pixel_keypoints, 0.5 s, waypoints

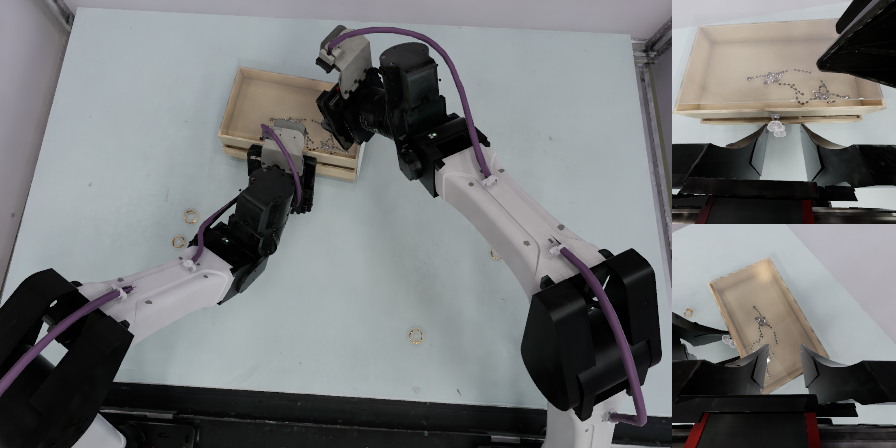R -1 -178 707, -66 -41 63, 63 -75 18, 50. L -74 -91 753, 18 -72 67, 98 21 -5, 49. Camera 753, 0 -28 -96

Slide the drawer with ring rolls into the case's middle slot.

R557377525490373531515332533 L437476505477407504434394504
